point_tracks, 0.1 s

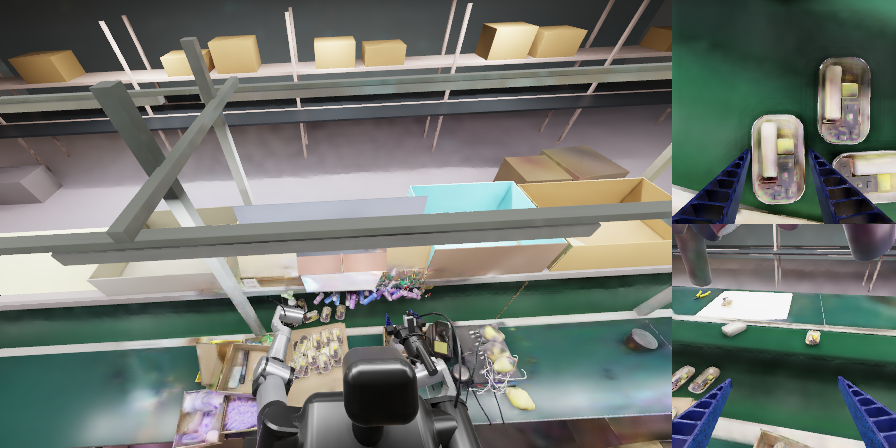R 279 396 1146, -19 -49 85, 98 -18 11, 103. L -234 504 1380, -12 35 93, 94 -26 22, 60. Camera 1337, -3 -70 -71
0: (410.4, 336.2, 1.044)
1: (385.5, 316.1, 1.139)
2: (411.8, 310.1, 1.153)
10: (291.3, 317.8, 1.269)
11: (299.5, 315.6, 1.389)
12: (285.0, 320.6, 1.372)

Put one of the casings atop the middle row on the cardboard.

10: (291.0, 317.1, 1.253)
11: (299.8, 314.7, 1.374)
12: (284.0, 320.2, 1.355)
